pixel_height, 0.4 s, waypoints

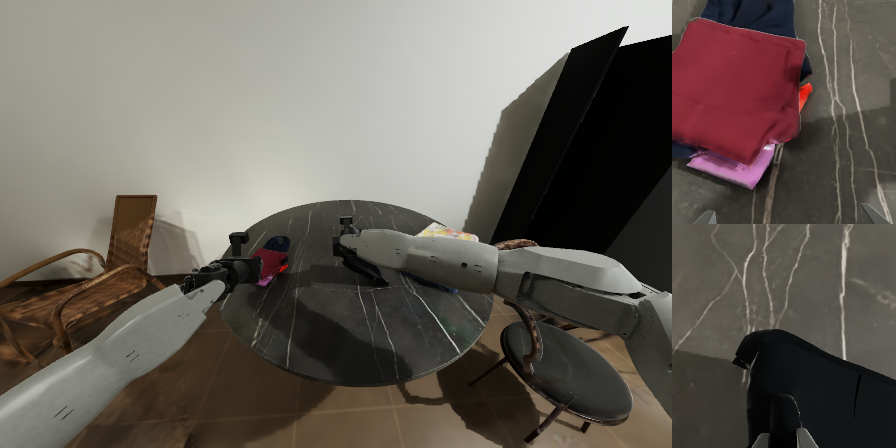R 33 448 635, -4 64 76, 100 -1 6, 10. L -261 409 494, 1 48 88, 100 -1 -1, 50. Base. Camera 608, 0 47 88, 100 1 0

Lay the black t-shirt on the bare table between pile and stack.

R337255129500501500490 L253266197499500500499 B500500500
